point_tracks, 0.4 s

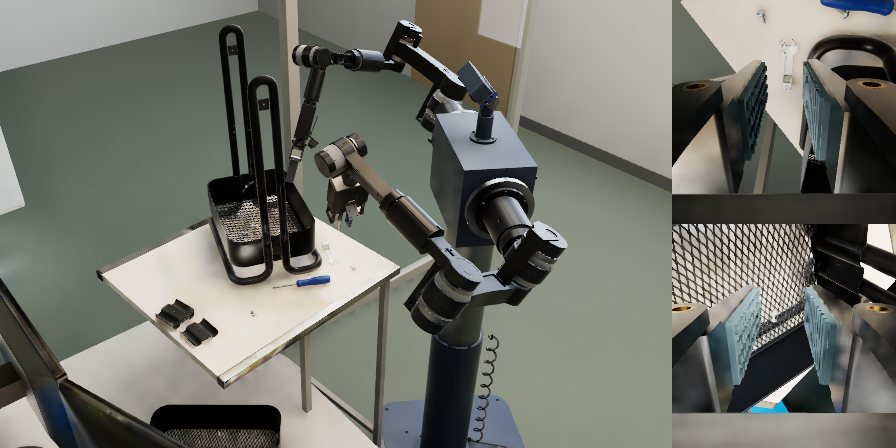R -130 -133 2007, -26 96 4, 7 7 -100, 25. L 18 -4 1842, -8 48 87, -93 28 -23, 20. Camera 1251, 0 -83 -56
0: (301.2, 135.9, 2.002)
1: (290.1, 177.0, 2.030)
2: (290.3, 177.0, 1.984)
10: (347.0, 199.0, 1.737)
11: (335.7, 224.7, 1.837)
12: (350.1, 220.4, 1.846)

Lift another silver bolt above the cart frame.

0: (322.0, 116.3, 1.981)
1: (311.6, 158.9, 1.993)
2: (314.4, 156.7, 1.948)
10: (347.0, 199.0, 1.737)
11: (335.6, 224.8, 1.837)
12: (350.3, 220.3, 1.846)
